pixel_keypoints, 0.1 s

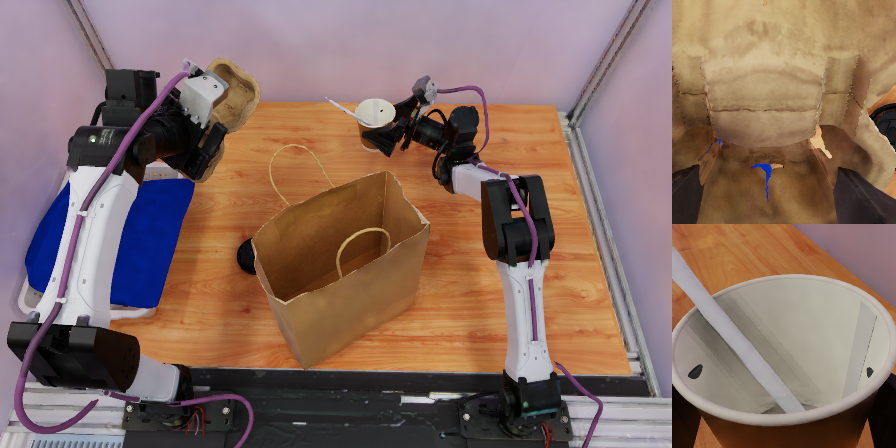R 88 -223 1080, -89 -43 15, 44 -71 55, 79. L -239 -133 840, 30 -27 92, 79 61 -7, 63. Camera 959, 0 -51 -86

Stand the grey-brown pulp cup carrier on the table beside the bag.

R589383500532369502547331498 L332392537390400536350358533
